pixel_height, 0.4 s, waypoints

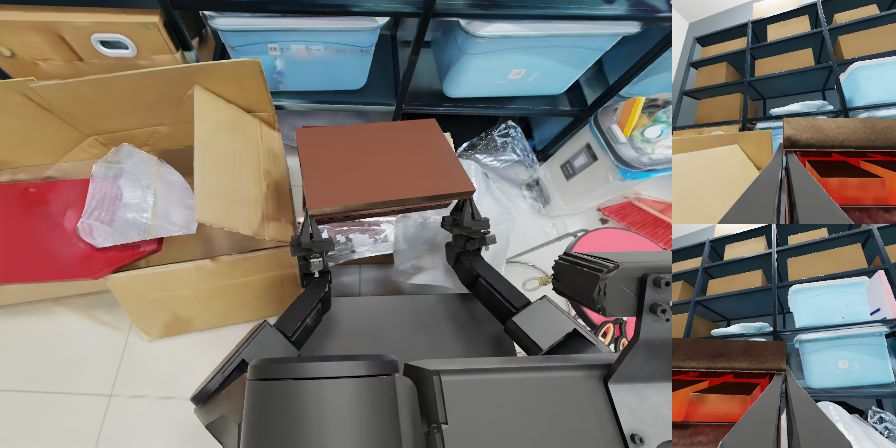R 335 633 341, -9 -64 76, 98 6 17, 3. L -52 604 274, -9 -65 76, 98 7 17, 3. Camera 1091, 2 93 38, 100 -2 0

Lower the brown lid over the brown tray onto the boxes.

R467194456499500500497 L308212484499499500498
